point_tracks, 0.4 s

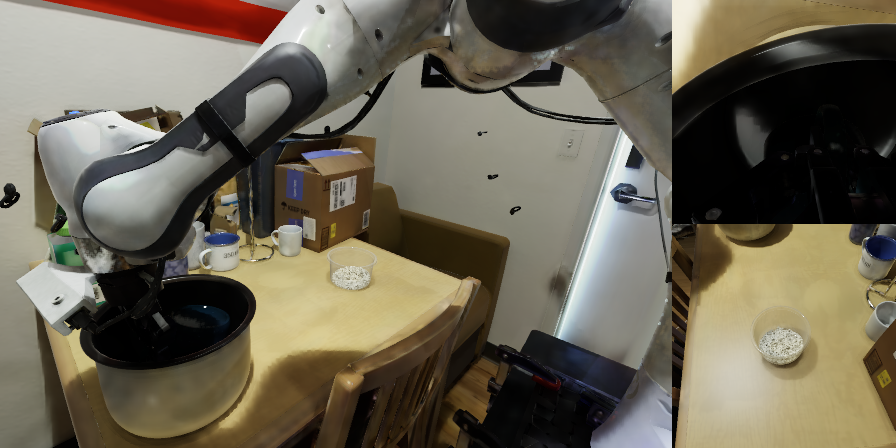R -270 196 502, 4 91 42, -80 -22 56, 14. Camera 454, 6 -94 -32
0: (135.8, 287.5, 0.452)
1: (164.3, 357.8, 0.493)
2: (153.3, 348.0, 0.512)

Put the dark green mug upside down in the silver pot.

0: (135.3, 307.5, 0.456)
1: (159.4, 373.8, 0.500)
2: (152.9, 367.4, 0.511)
